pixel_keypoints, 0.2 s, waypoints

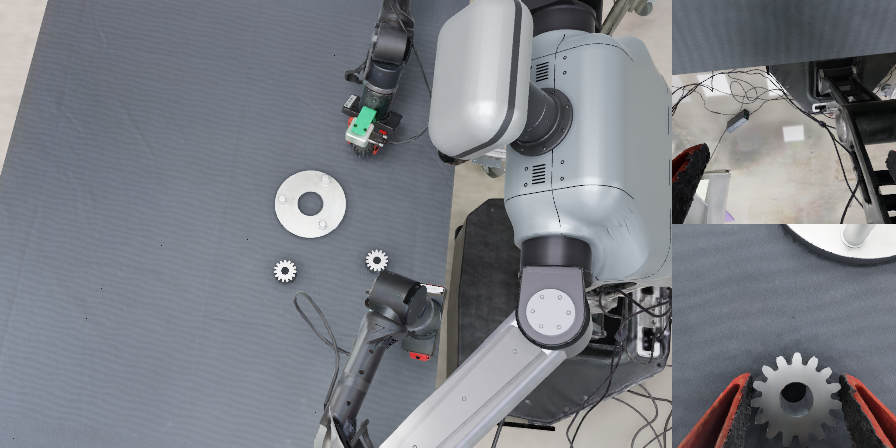R 56 -162 1489, -20 68 71, -90 -41 14, 42. L 165 172 1260, 33 29 90, 23 -95 22, 90. Camera 1408, 0 -29 -96

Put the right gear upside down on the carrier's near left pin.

R538291469537374471513363469
